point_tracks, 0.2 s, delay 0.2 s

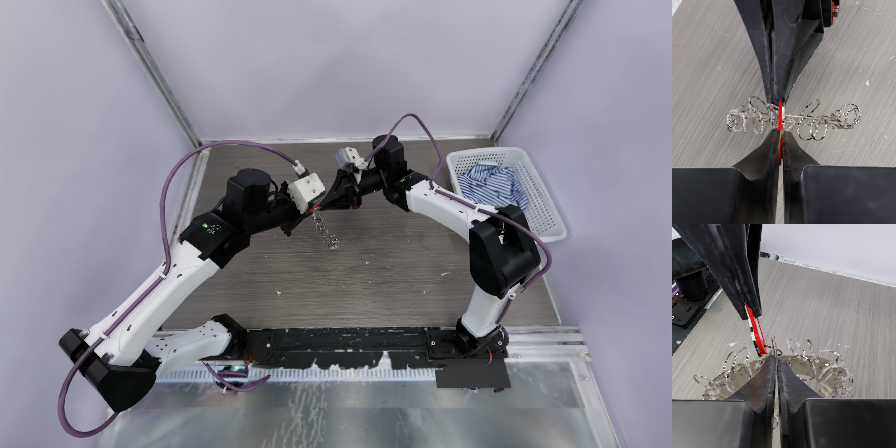R -33 -46 735, -94 32 -8, -32 -83 46, 3. L -63 -32 695, 69 -25 68, 52 83 -22, 4. Camera 856, -3 -49 -87
0: (367.9, 190.0, 0.745)
1: (323.9, 208.9, 0.730)
2: (321.1, 201.6, 0.740)
10: (265.5, 223.0, 0.613)
11: (311.7, 214.3, 0.692)
12: (306.6, 206.0, 0.697)

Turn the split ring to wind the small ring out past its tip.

0: (362.4, 184.5, 0.699)
1: (324.2, 214.7, 0.735)
2: (321.8, 208.3, 0.745)
10: (265.0, 224.8, 0.615)
11: (310.4, 216.7, 0.697)
12: (306.2, 209.7, 0.701)
